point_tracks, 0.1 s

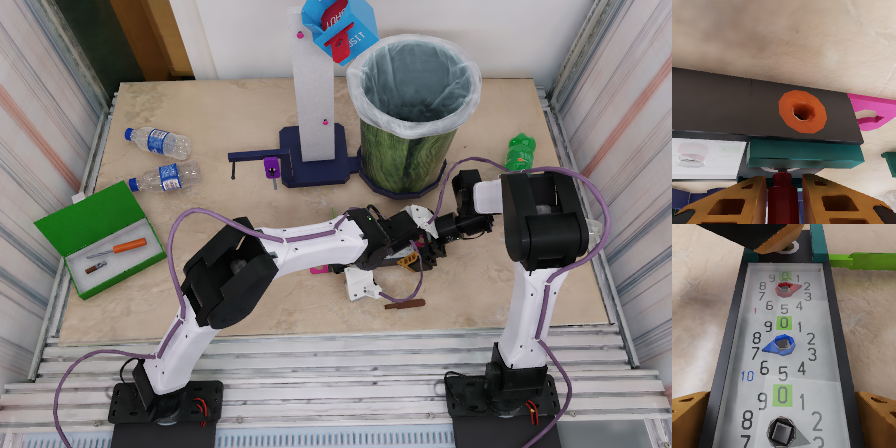R 135 47 1056, -84 34 41, -11 -87 49, 68. L 8 53 1027, -25 1 97, -91 33 -24, 14. Camera 967, -1 -49 -87
0: (452.7, 227.1, 1.007)
1: (403.2, 264.9, 1.035)
2: (396.0, 228.1, 1.078)
10: (356.7, 251.9, 0.911)
11: (332.7, 252.2, 1.023)
12: (347.5, 246.7, 1.031)

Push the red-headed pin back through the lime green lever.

0: (452.8, 228.2, 1.008)
1: (401.8, 257.1, 1.047)
2: (398.0, 237.6, 1.070)
10: (356.3, 254.4, 0.919)
11: (334.1, 253.9, 1.033)
12: (346.2, 249.3, 1.039)
